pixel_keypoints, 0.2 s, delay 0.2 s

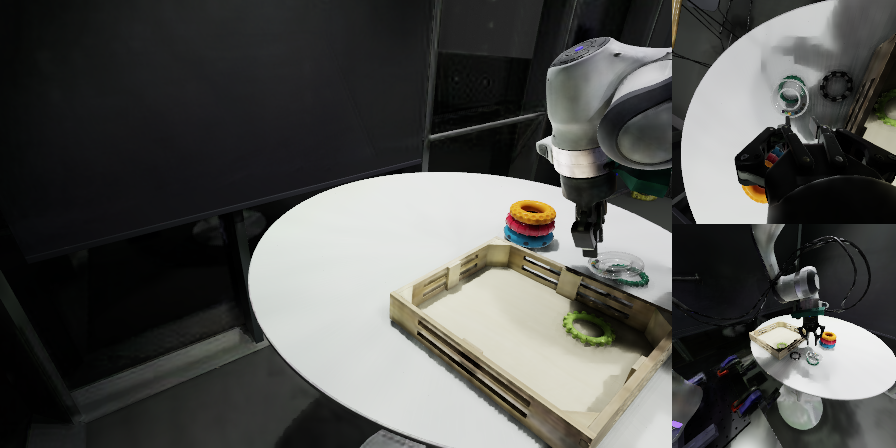R 464 36 667, 40 78 47, -58 62 -53, 38. Camera 436, -5 -88 -47

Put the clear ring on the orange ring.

R768465466776529475768565472
